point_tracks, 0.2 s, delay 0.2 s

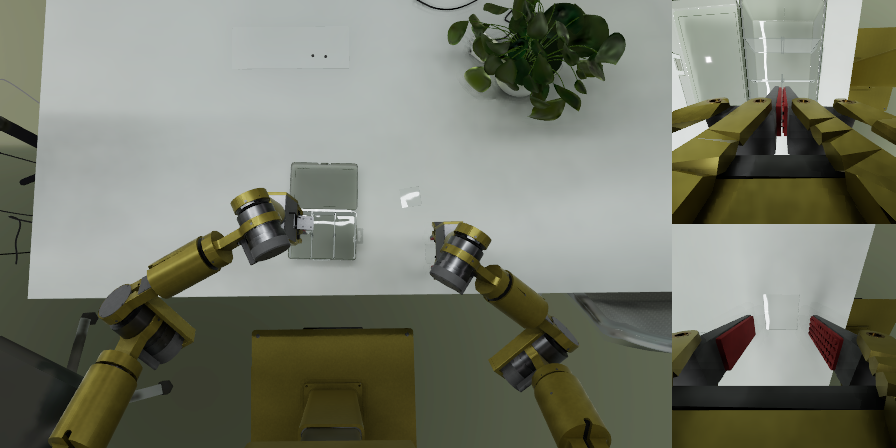R 231 66 1316, -1 13 99, 1 99 -13, 59. L -79 13 1259, 17 14 97, -3 99 -14, 1. Camera 1356, 0 -14 -99
0: (446.2, 247.9, 1.197)
1: (435.3, 235.5, 1.321)
2: (436.5, 269.7, 1.310)
10: (286.2, 222.2, 1.142)
11: (299.9, 234.7, 1.257)
12: (300.3, 225.5, 1.260)

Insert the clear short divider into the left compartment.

0: (446.1, 248.0, 1.197)
1: (435.2, 235.2, 1.321)
2: (436.4, 270.0, 1.310)
10: (286.6, 222.8, 1.146)
11: (300.2, 235.2, 1.261)
12: (300.6, 226.2, 1.264)
